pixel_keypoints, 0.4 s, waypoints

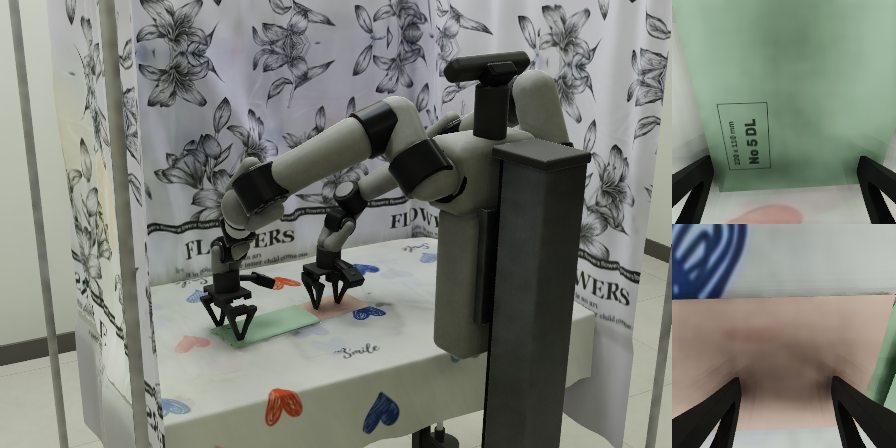R -22 179 2015, -4 95 31, -79 16 -59, 59. L -228 225 1872, 3 96 27, 58 20 -79, 90. Camera 824, 0 -95 -32

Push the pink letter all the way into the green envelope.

R490548496500616494476626497 L393582499408672500384651497
